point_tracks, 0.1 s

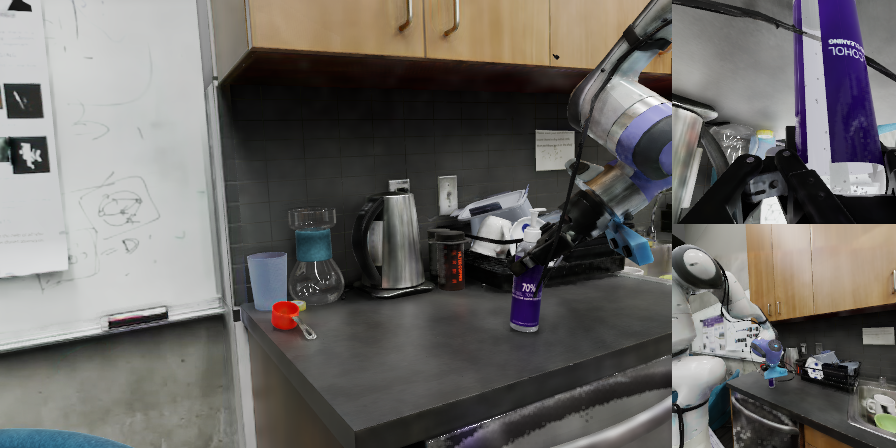R 314 73 783, -71 63 30, -27 15 -95, 47. Camera 291, -6 -99 -11
0: (575.6, 222.1, 0.747)
1: (513.6, 261.3, 0.815)
2: (517.8, 270.3, 0.752)

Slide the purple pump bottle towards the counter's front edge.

0: (569.5, 213.7, 0.748)
1: (510.4, 257.6, 0.795)
2: (512.0, 260.7, 0.769)
